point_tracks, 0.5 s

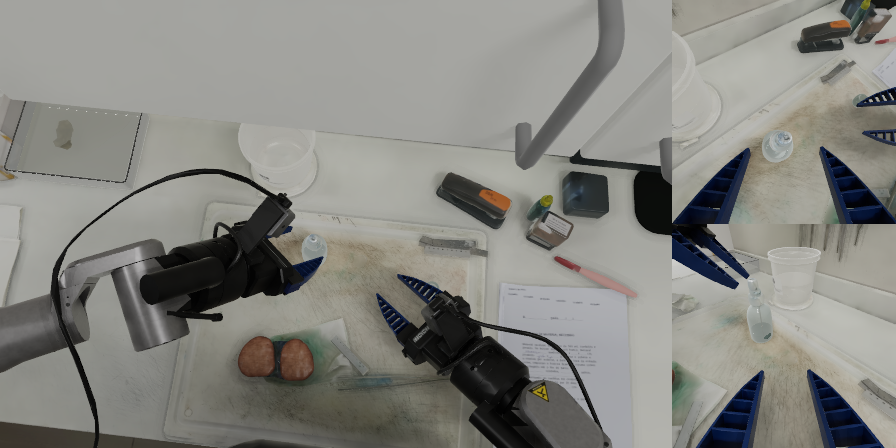R 92 108 920, -63 -55 55, 74 -64 21, 43. L -56 36 890, 61 -16 78, 67 62 -40, 70. Camera 986, 0 -30 -95
0: (448.7, 340.8, 0.854)
1: (379.4, 304.4, 0.913)
2: (407.6, 278.6, 0.927)
10: (243.1, 263.9, 0.797)
11: (319.0, 266.0, 0.872)
12: (281.5, 229.0, 0.908)

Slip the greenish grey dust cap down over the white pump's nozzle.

0: (464.4, 352.5, 0.846)
1: (396.5, 311.7, 0.910)
2: (426.1, 287.9, 0.922)
10: (230.7, 276.1, 0.813)
11: (311.0, 272.1, 0.877)
12: (276.9, 231.0, 0.910)
